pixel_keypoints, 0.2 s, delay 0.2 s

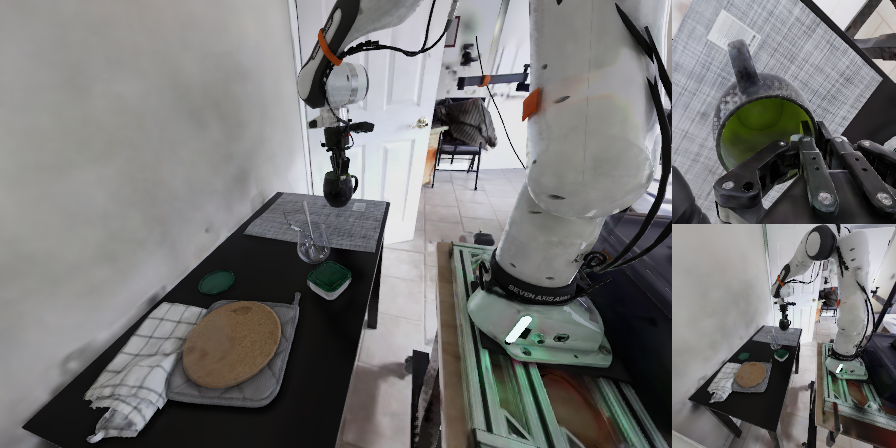R 18 -134 822, 11 93 36, 30 32 -90, 8. Camera 479, -4 -84 -54

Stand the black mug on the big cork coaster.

R488327314492398324494399331
